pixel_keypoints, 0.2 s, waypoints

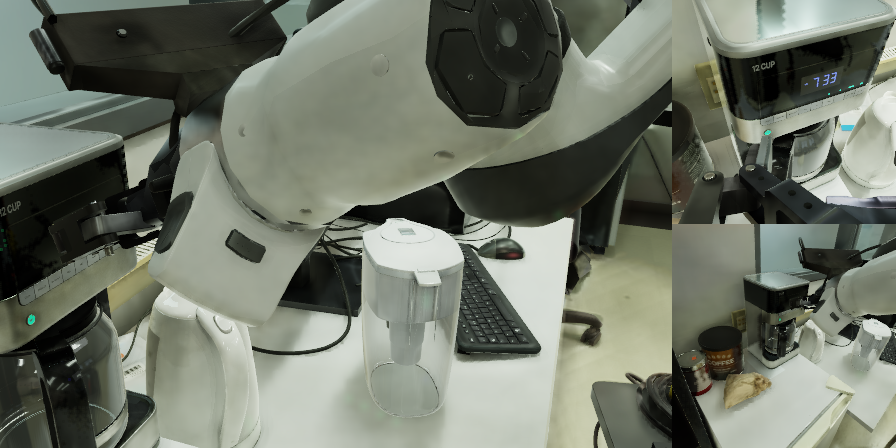R -154 3 496, -63 21 75, 69 -28 67, 87. Camera 522, 0 -93 -38

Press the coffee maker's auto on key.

R374447503224539499358477505
